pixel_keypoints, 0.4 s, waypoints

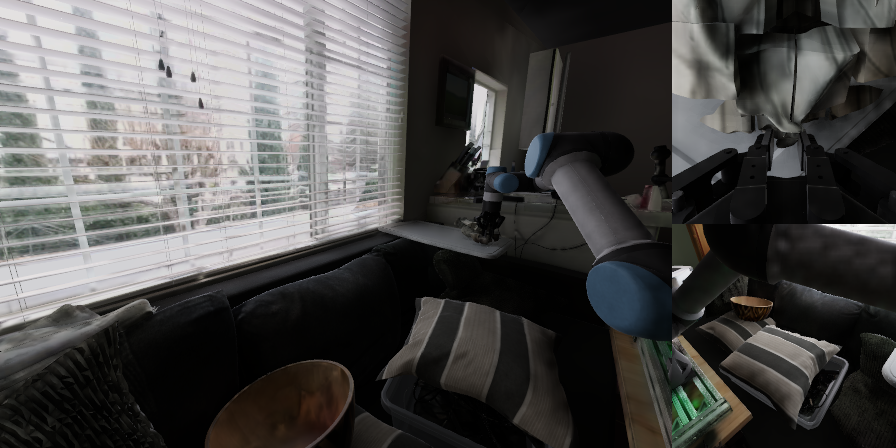R 705 42 1260, 1 96 27, 100 -2 2, 21. Camera 726, -2 -98 -21

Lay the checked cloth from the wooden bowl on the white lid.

R654479502648517502653516501
